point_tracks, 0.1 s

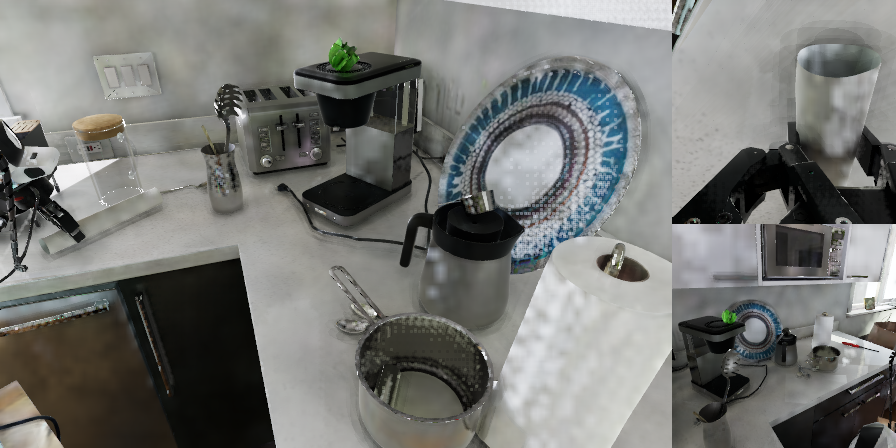R -586 20 952, 20 66 72, -81 -30 51, 43. Camera 539, -2 -85 -53
0: (34.8, 194.9, 0.865)
1: (80.3, 237.7, 0.936)
2: (66.4, 228.8, 0.967)

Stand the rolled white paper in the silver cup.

0: (24.3, 176.4, 0.838)
1: (73.0, 221.2, 0.909)
2: (59.0, 213.1, 0.941)
